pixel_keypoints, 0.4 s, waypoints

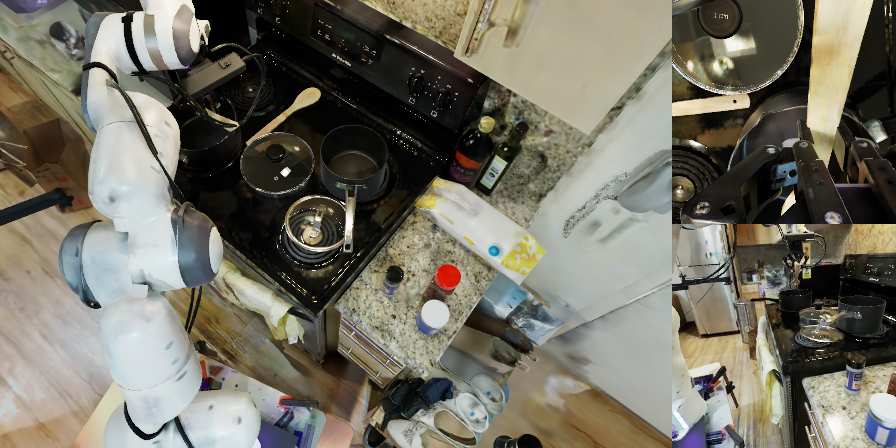R -300 -263 1033, 4 50 86, -75 58 -31, 21. Camera 1007, 1 -45 -89

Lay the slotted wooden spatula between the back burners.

R371269497389326495382332502
